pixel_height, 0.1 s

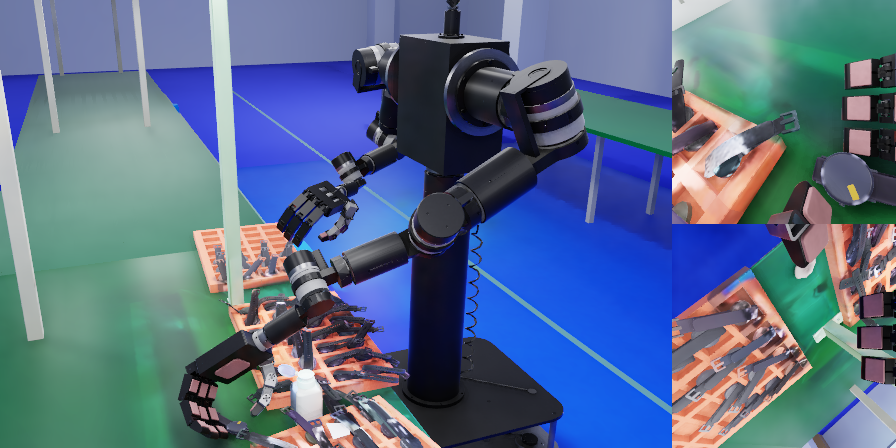R -76 782 2017, 13 64 -75, -96 -12 -26, 80, tips -30 90 162, -5 172 196, -10 197 172, -7 217 144. L -206 899 1235, 8 98 20, 76 -19 62, 65, tips -24 -97 160, -18 -164 175, -24 -187 151, -24 -204 122. Camera 945, 0 34 94, 100 0 0

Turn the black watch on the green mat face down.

R312237163500500500499t500500500i500500500r500500500 L241419045499501500499t500500499i500500500m500500500r500500500
